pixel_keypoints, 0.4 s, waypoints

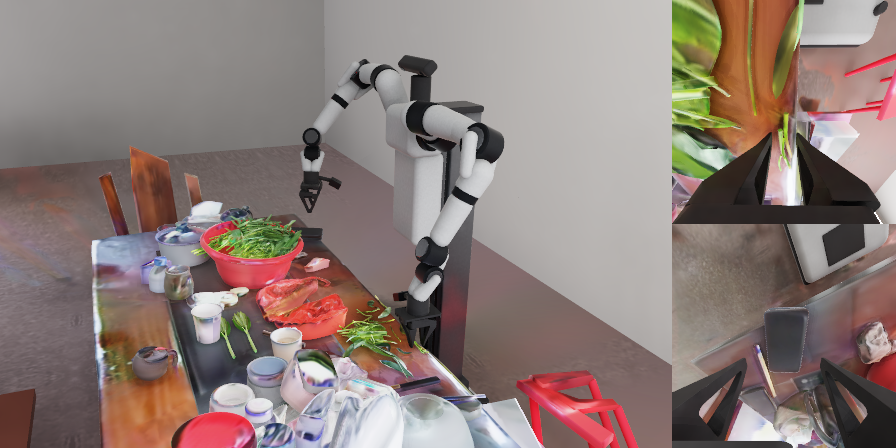R -91 -66 2339, -2 94 34, -10 34 -94, 89. L 207 303 1643, 1 94 35, 94 -13 31, 29. Camera 860, 0 -94 -34

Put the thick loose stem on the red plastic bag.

R476426501478465503474481499 L580615500588674500570679500
